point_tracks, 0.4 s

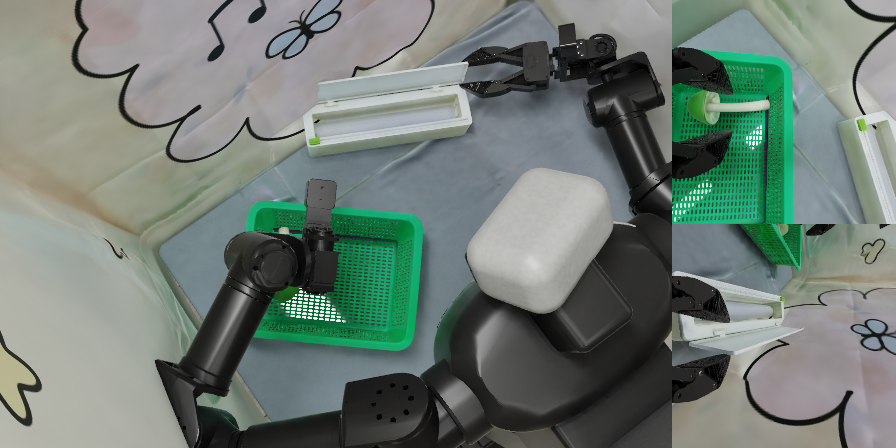R 257 -298 1379, -96 6 29, -1 -98 18, 38. L -70 44 1294, -16 -7 98, 98 11 17, 44. Camera 1434, 0 -18 -98
0: (526.7, 67.8, 1.345)
1: (465.1, 88.9, 1.374)
2: (464.0, 61.4, 1.384)
10: (306.7, 254.8, 1.176)
11: (315.7, 249.1, 1.300)
12: (281.8, 245.5, 1.289)

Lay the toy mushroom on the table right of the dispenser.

0: (528.8, 78.9, 1.336)
1: (468.9, 102.2, 1.389)
2: (465.1, 73.2, 1.372)
10: (308.0, 267.6, 1.176)
11: (312.9, 265.6, 1.300)
12: (278.5, 263.6, 1.285)
